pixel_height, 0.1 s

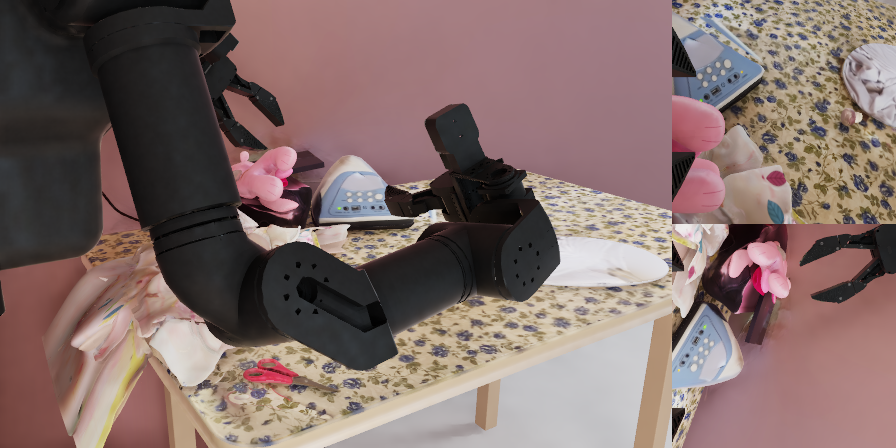R 118 249 972, -36 12 93, 83 -42 37, 93. L -122 230 1205, 65 71 25, -49 65 -58, 54. Camera 455, 0 32 95, 100 0 0

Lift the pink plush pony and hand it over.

R416176206500500500499 L278148200500500500500
